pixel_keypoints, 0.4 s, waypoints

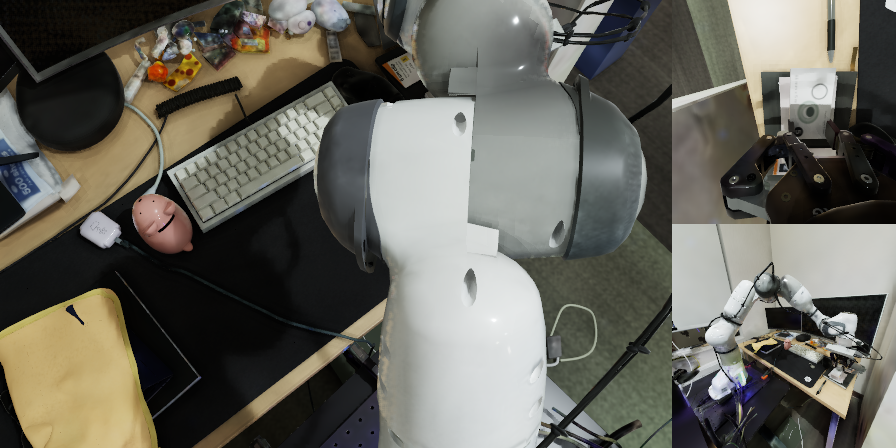R 212 -241 1014, 3 36 93, -86 48 -16, 43. Camera 936, 0 -36 -93

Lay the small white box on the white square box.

R631227531622288525611298531
